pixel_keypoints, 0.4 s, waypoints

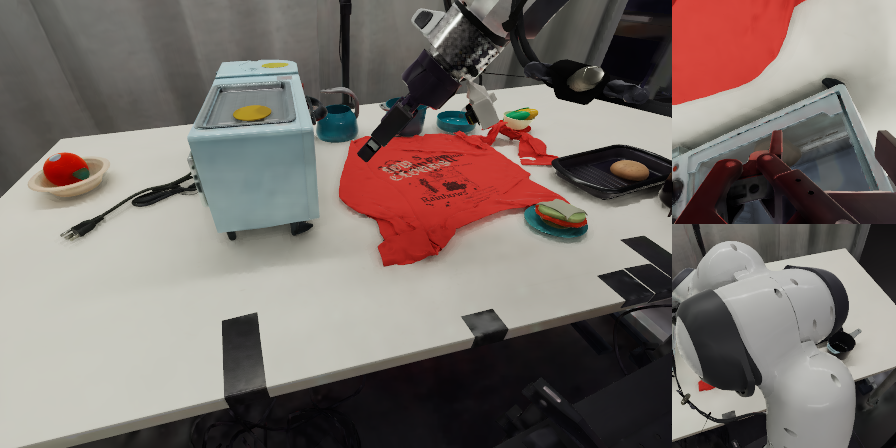R 56 -123 548, -59 60 54, -31 45 -84, 70. Camera 391, -3 -78 -62

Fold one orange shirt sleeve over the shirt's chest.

R607312445578402472549421484
